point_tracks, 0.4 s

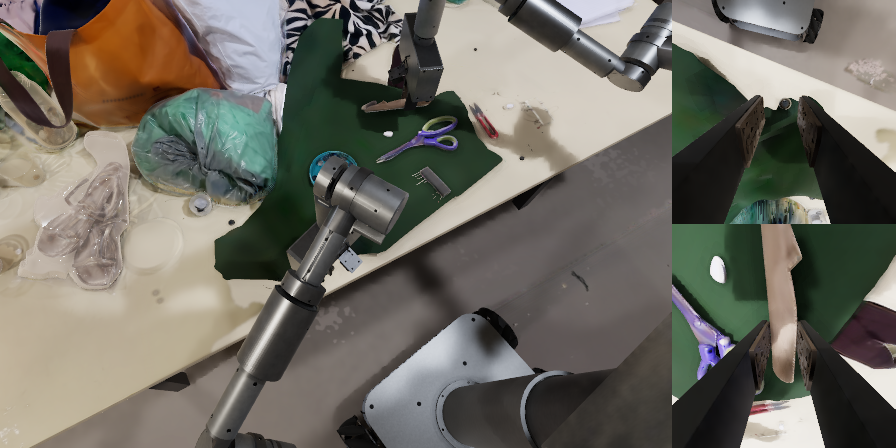R 162 -274 893, 0 42 91, -12 -90 41, 22. L -6 69 739, 0 41 91, -68 67 -30, 28. Base. Camera 750, 0 -42 -91
0: (419.3, 57.1, 0.784)
1: (410.8, 107.4, 0.884)
2: (407.2, 92.9, 0.901)
10: (332.4, 236.4, 0.630)
11: (324.0, 270.8, 0.732)
12: (341.7, 252.5, 0.746)
base: (0.000, 0.000, 0.000)

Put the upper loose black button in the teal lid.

0: (417.4, 65.1, 0.803)
1: (409.1, 112.3, 0.905)
2: (406.2, 100.3, 0.919)
10: (330.9, 242.6, 0.646)
11: (323.8, 275.4, 0.749)
12: (341.1, 257.5, 0.763)
